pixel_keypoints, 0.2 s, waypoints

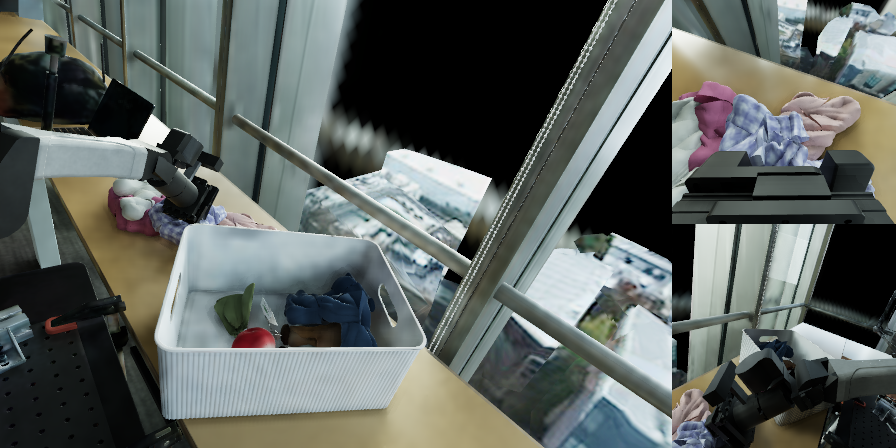R -338 5 846, 6 33 94, 91 36 -18, 36. Camera 537, 23 -85 -48

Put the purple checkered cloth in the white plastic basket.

R334461487355490485362495492
